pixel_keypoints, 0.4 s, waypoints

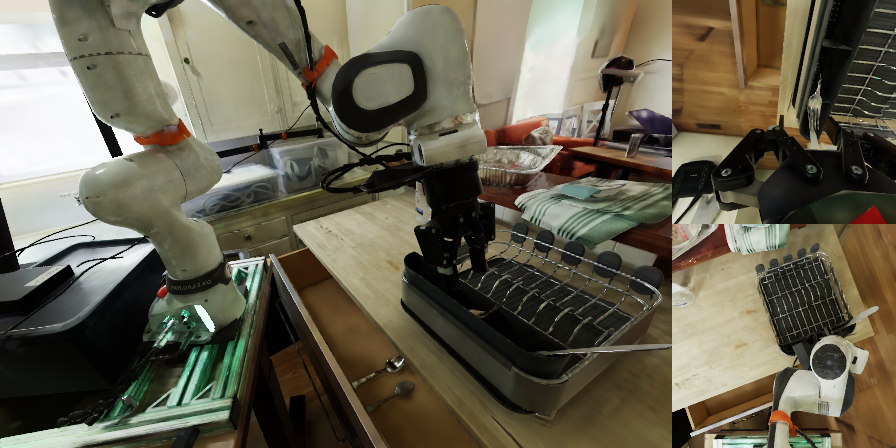R 191 75 401, 23 95 19, 85 -29 43, 58. Camera 497, -11 -89 -44

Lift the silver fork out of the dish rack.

R634464524627595516667567501
